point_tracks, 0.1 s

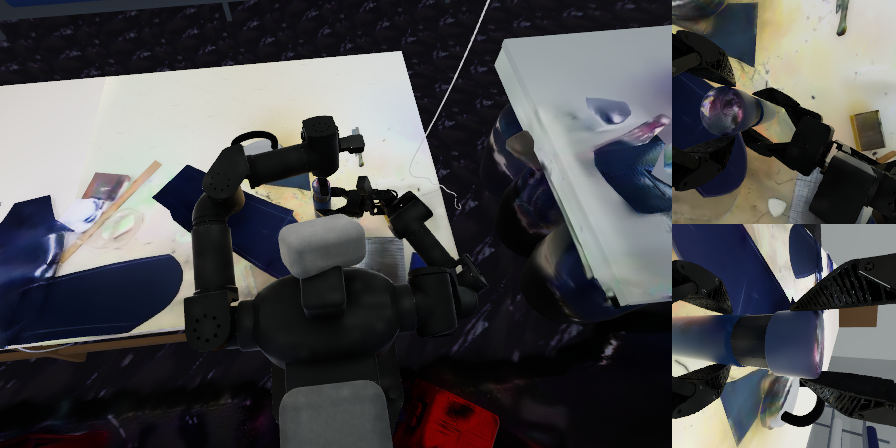R -57 -74 1298, -92 -3 40, 23 -87 44, 59. L -46 -123 1205, 1 46 89, 19 87 -46, 62. Camera 1210, -2 -46 -89
0: (351.4, 203.3, 1.249)
1: (316.9, 212.5, 1.280)
2: (322.4, 193.6, 1.315)
10: (320.1, 164.3, 1.099)
11: (324.2, 197.0, 1.187)
12: (319.9, 176.4, 1.224)

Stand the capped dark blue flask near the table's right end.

0: (351.4, 203.3, 1.249)
1: (317.6, 210.2, 1.284)
2: (321.7, 195.9, 1.311)
10: (320.3, 166.6, 1.109)
11: (324.2, 198.0, 1.198)
12: (320.3, 179.0, 1.233)
